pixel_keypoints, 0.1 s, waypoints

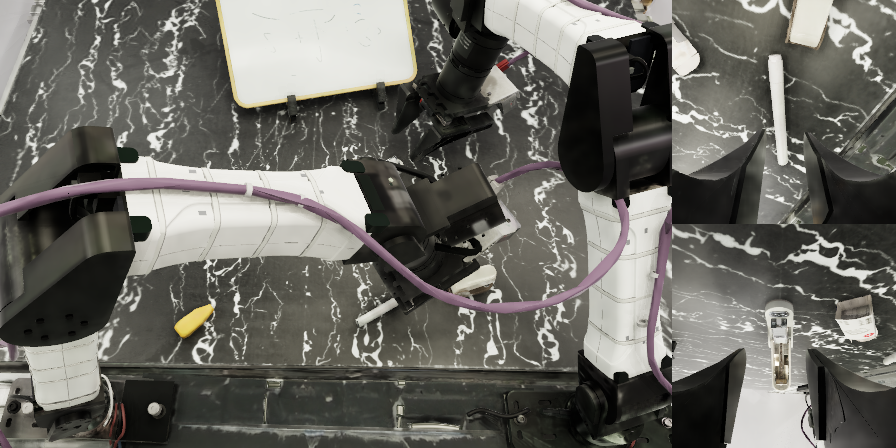R 112 -123 802, -23 56 79, 47 78 -41, 49. L 93 78 688, 34 27 90, 47 78 -41, 29. Camera 707, 1 -47 -88

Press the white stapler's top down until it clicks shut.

R607272484563341488589395485 L547570519578624517555573519
